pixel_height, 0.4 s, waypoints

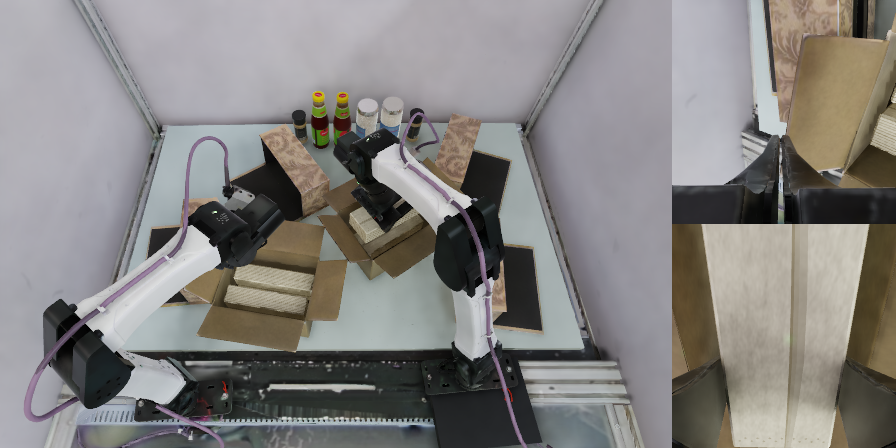R 93 811 493, 33 93 18, 56 -4 -83, 70. L -281 736 364, -56 67 50, 76 65 -1, 0. Camera 951, -1 86 50, 100 1 0

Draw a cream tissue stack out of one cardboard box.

R379215149502500502494 L201253216500500500500
